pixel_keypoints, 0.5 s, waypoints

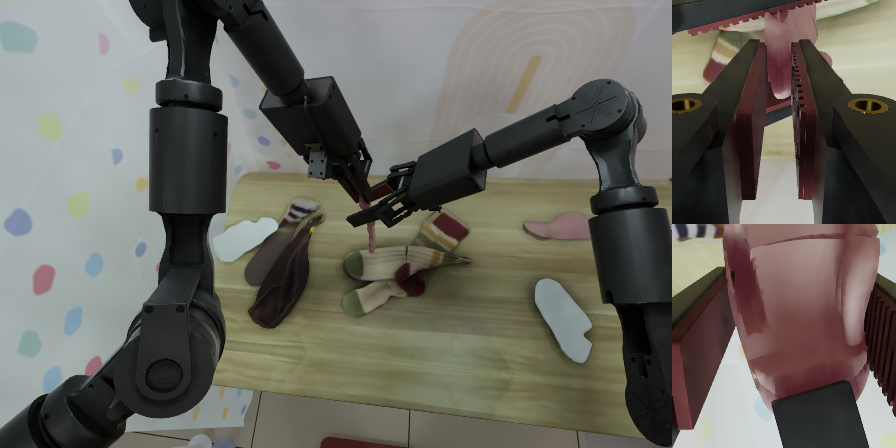R 42 -26 679, -69 29 67, -30 72 -62, 44. L 40 -50 640, 41 47 78, -87 -7 49, 9. Camera 807, -11 -44 -89

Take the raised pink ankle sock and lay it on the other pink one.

R582440500529460498520495503 L494383500509452512542454488
